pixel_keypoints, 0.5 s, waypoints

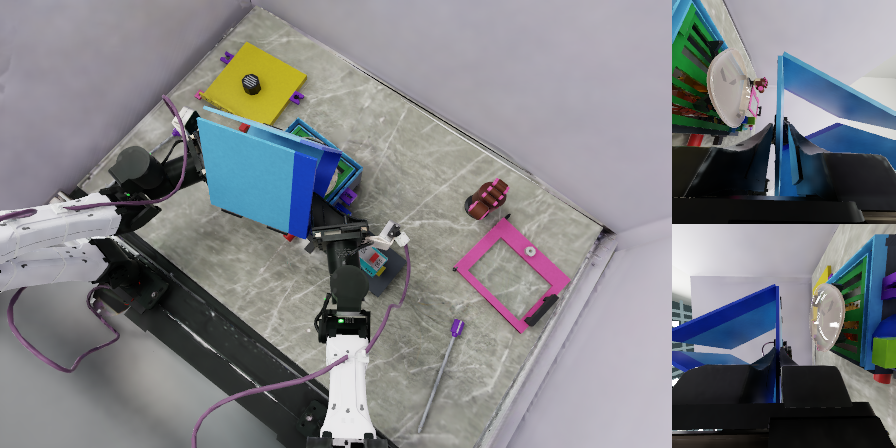R -33 -44 684, -11 -96 27, 1 27 96, 5. L -168 -116 704, 91 -39 11, 0 -27 -96, 26. Camera 883, 0 -25 -97

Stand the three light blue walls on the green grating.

R489560500482463504483467496 L354446497410402500415415493
